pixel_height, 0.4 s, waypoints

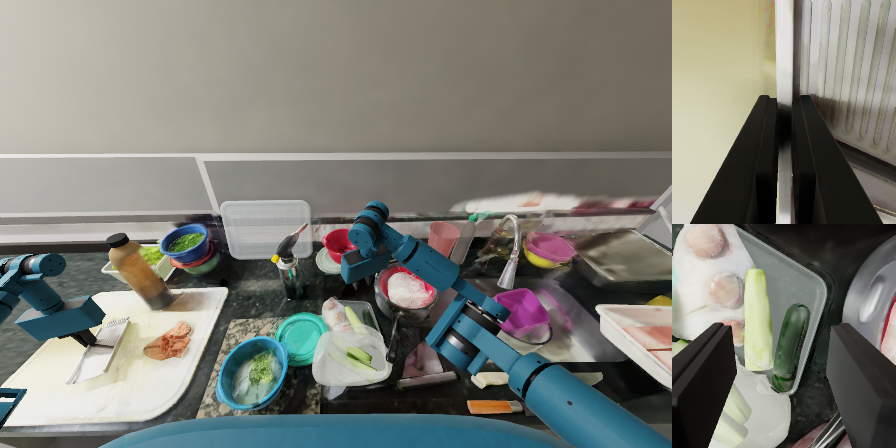R 90 572 483, -2 99 16, 90 -5 43, 38. L -747 709 361, 6 100 -6, 94 -4 33, 5. Base. Camera 763, 1 58 81, 100 -1 0

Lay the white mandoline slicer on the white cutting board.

R362282191500500500499 L051350057507497507495 B500500501
